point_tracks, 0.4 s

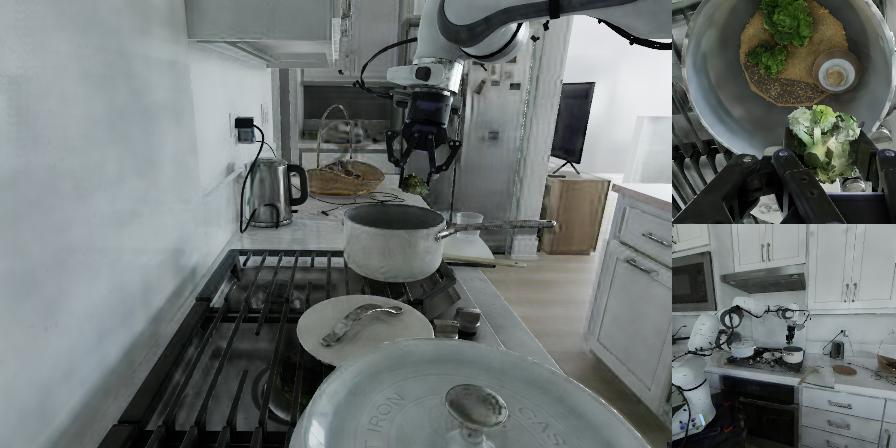R 146 -73 768, -16 97 19, 96 20 -20, 41. Camera 391, 1 -95 -31
0: (427.3, 119.5, 0.745)
1: (398.1, 181.9, 0.774)
2: (430.8, 187.8, 0.762)

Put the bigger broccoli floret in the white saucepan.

0: (407.8, 132.0, 0.757)
1: (389.0, 195.0, 0.776)
2: (400.4, 197.2, 0.772)
